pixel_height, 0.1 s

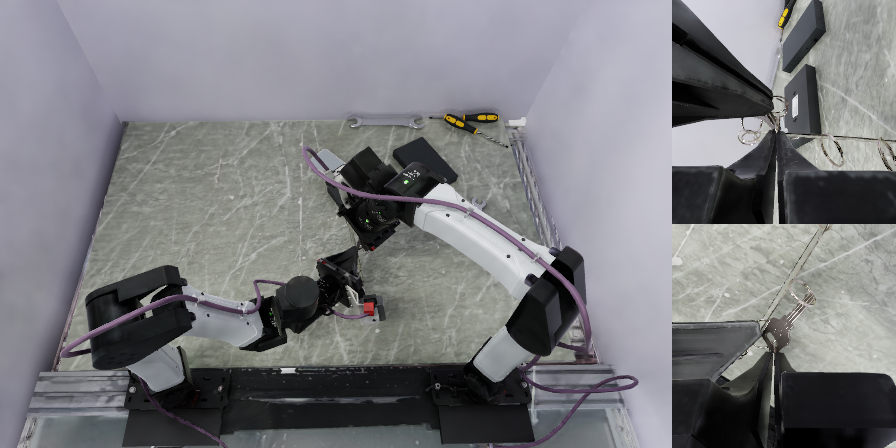R 76 770 422, -26 92 28, 73 1 68, 3. L 55 793 408, 74 9 67, 24 89 -39, 2. Camera 957, 2 86 52, 100 -2 0

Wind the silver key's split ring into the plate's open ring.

R365241188502500501497 L355253169485499484498
